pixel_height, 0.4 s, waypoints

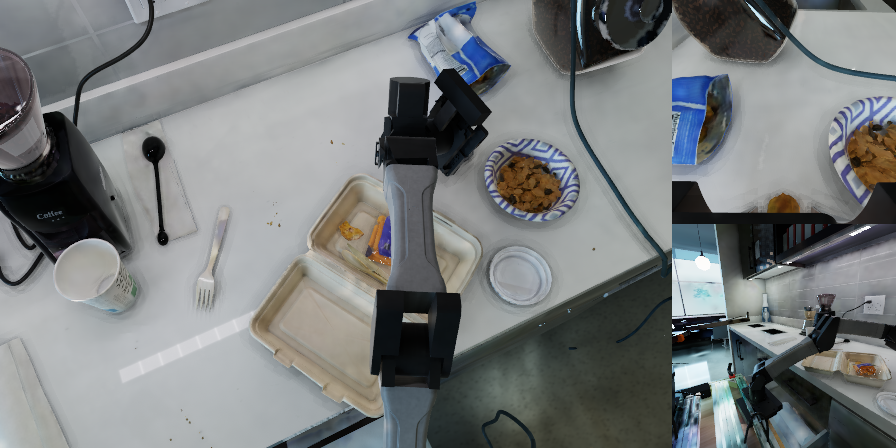R 212 765 493, 76 45 47, 52 1 -86, 46. Camera 776, 0 91 41, 100 0 0

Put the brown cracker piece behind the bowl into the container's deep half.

R459146011500500500495
